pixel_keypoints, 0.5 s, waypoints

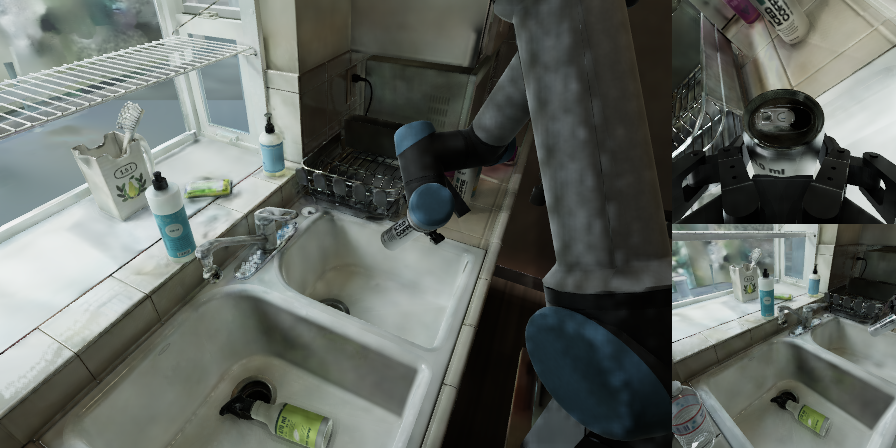R 207 -10 936, 15 7 99, 54 83 -14, 55. Camera 672, 0 -79 -62

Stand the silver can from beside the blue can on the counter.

R610461426596453435621477429
